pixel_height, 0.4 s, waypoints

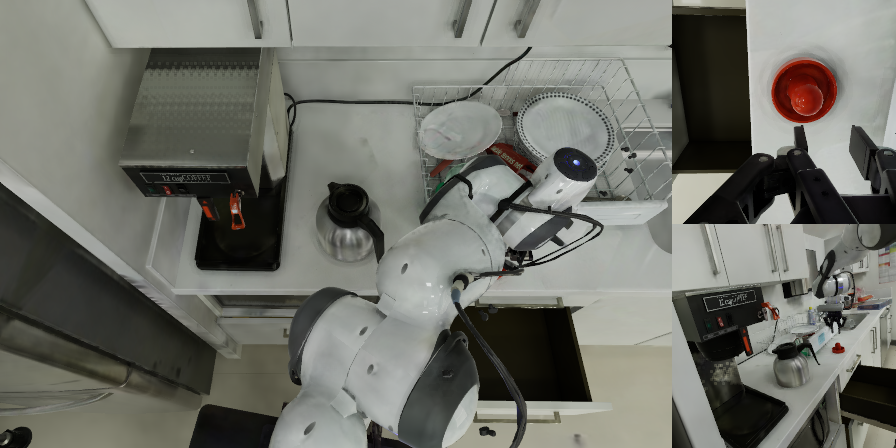R 377 898 401, 3 100 5, 0 -5 100, 38. Camera 1023, -1 89 45, 100 1 0

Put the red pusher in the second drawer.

R504249117494501504501
